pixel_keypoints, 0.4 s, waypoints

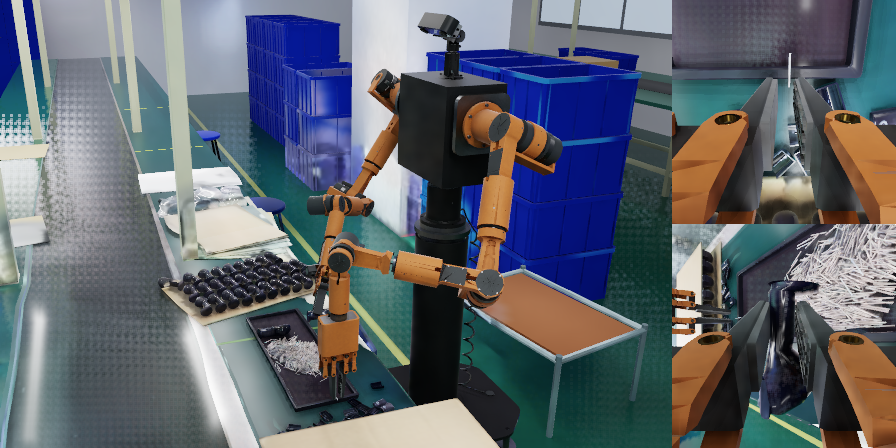R -47 221 1745, -17 85 -50, -22 46 86, 16. L 2 371 1530, -2 91 41, 94 -13 33, 11. Camera 915, 0 -94 -34

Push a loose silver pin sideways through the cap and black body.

R490566498482625502481630494 L504682496510747499495751498
